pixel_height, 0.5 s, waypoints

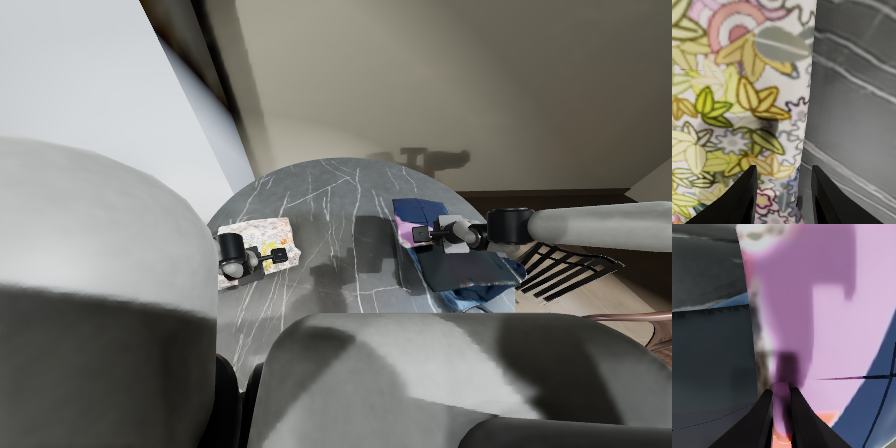R 309 456 372, -2 87 48, -3 -48 87, 9. L -263 549 316, -13 94 30, 34 33 -88, 29. Base. Camera 620, 0 72 69, 100 0 0

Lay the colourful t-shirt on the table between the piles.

R481253166503498500491 L256265069501500500501 B500500500
